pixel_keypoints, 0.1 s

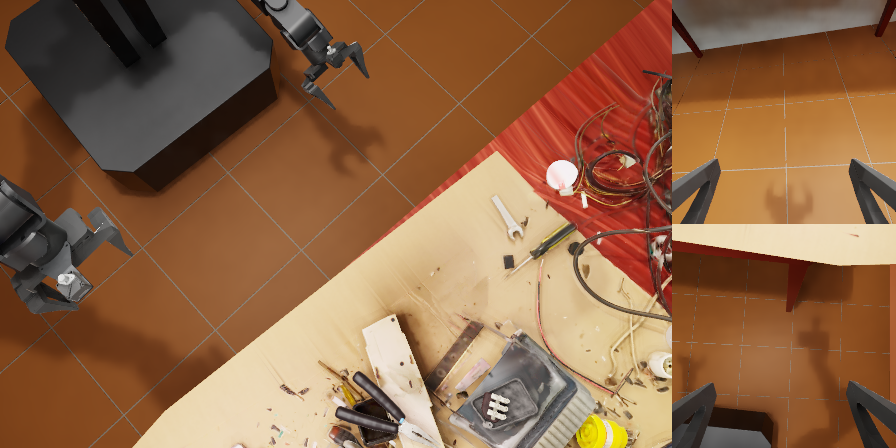R -333 74 748, 35 50 79, -68 72 -15, 99. L 28 -301 1193, 62 67 41, -73 68 0, 99. Base. Camera 886, 0 -20 -98

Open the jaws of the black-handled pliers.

R196517500295534500233624500 L478236500494325500531275500 B510499505
